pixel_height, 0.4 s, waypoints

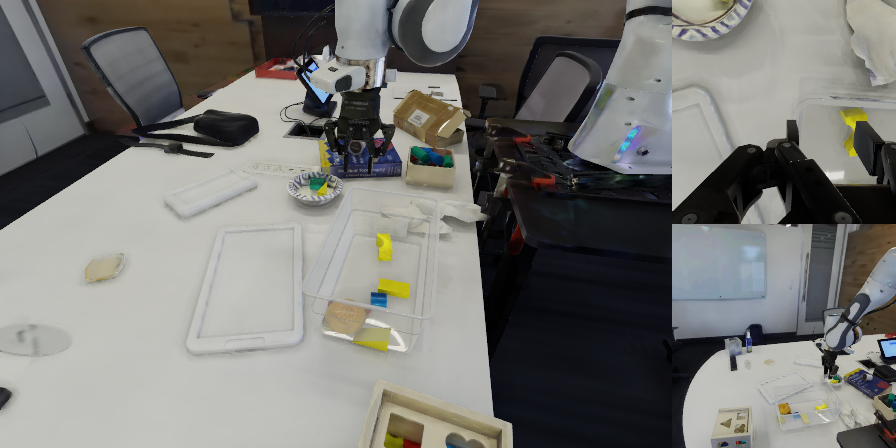R 46 334 643, 2 100 3, 98 -1 -22, 46. Camera 510, 0 60 80, 100 0 0

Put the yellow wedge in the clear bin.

R325155150491481497495
